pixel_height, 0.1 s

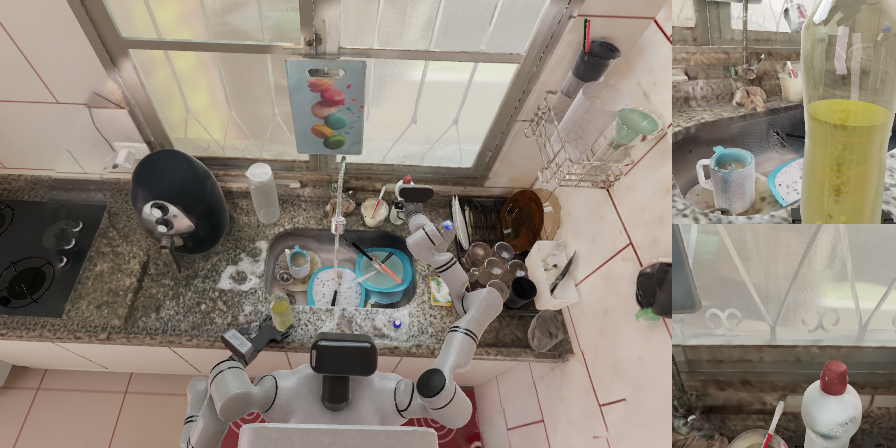R 250 1050 769, 0 59 81, 100 0 0, 56. L -157 1249 416, 59 31 74, 79 -1 -62, 63. Camera 1281, 1 84 54, 100 -2 0

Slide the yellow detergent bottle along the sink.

R405220203481483499501 L283320033501500500499
